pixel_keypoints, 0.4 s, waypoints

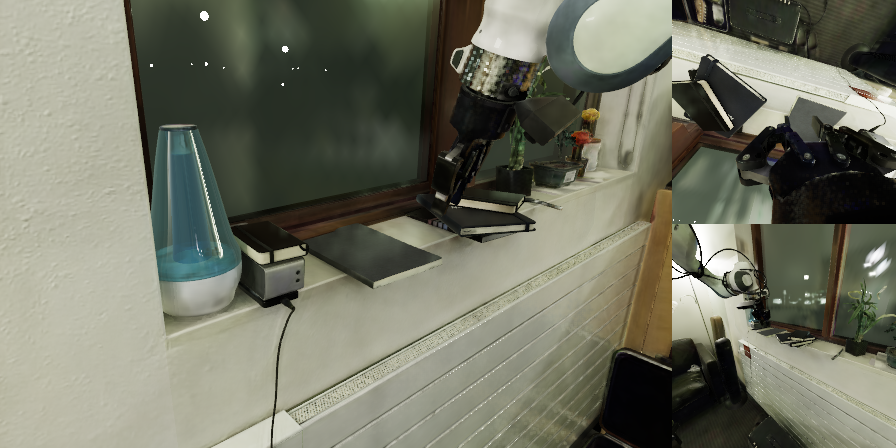R 163 -33 659, -19 81 55, -60 35 -72, 45. Camera 278, 0 -95 -31

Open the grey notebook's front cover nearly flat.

R616393561609500527606522519
